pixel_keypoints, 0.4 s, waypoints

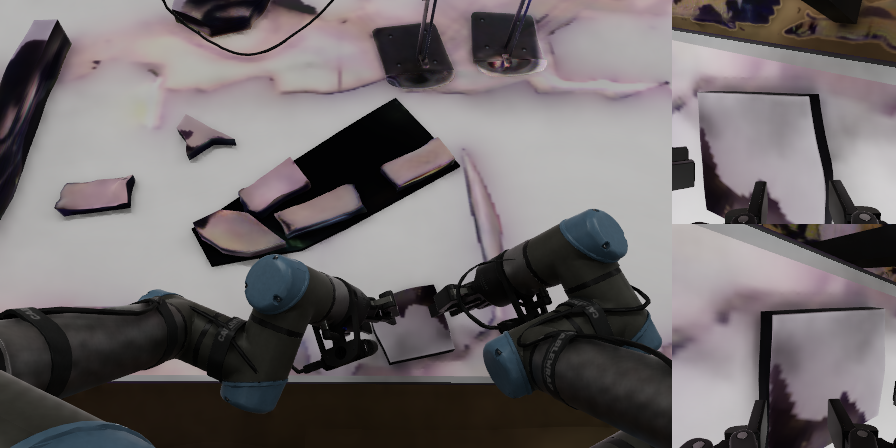R 194 154 852, -50 47 73, -84 -6 -53, 44. L 76 175 841, 50 35 79, -84 42 35, 44. Camera 862, -1 -51 -86

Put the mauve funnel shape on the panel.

R653599515618635515592637512 L513633517530661514559645516
